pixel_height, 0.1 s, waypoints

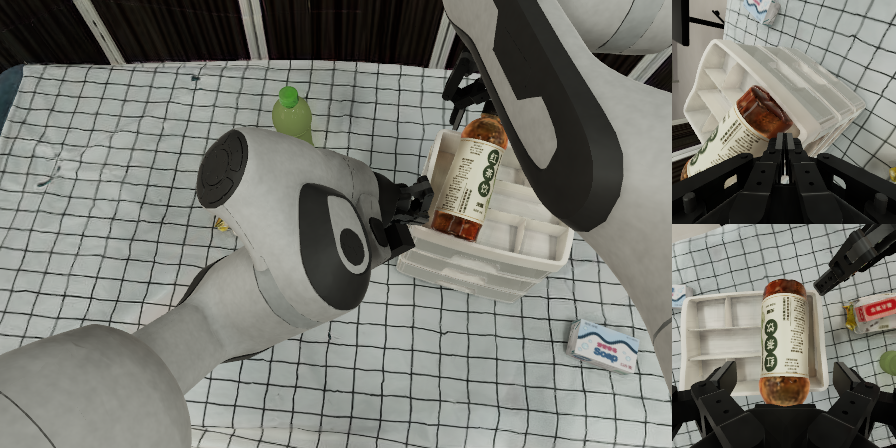R 192 531 330, -7 98 -18, -94 0 33, 85. L 104 613 254, 61 77 19, -73 64 -23, 2. Camera 871, 0 93 37, 100 0 0

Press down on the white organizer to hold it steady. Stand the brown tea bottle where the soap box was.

R482157292500500500501 L415220240500500500498
